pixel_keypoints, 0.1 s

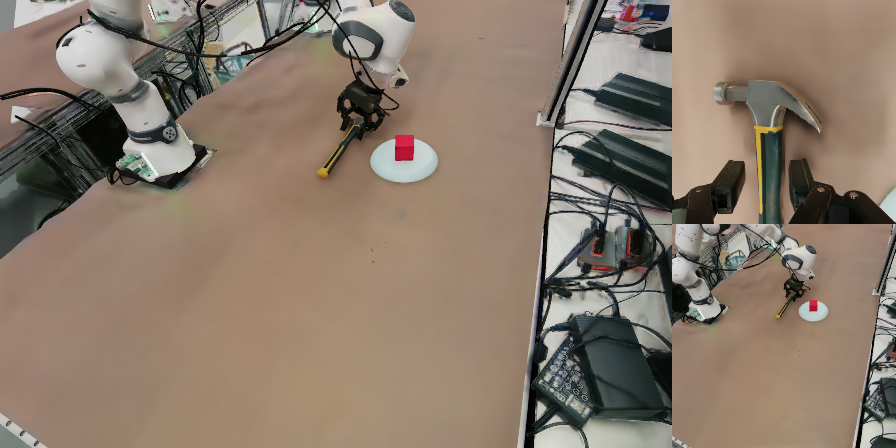R 49 -277 1064, -25 51 82, 88 48 -3, 37. Camera 646, -11 -66 -75

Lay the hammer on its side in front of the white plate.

R530310492505349493529368492
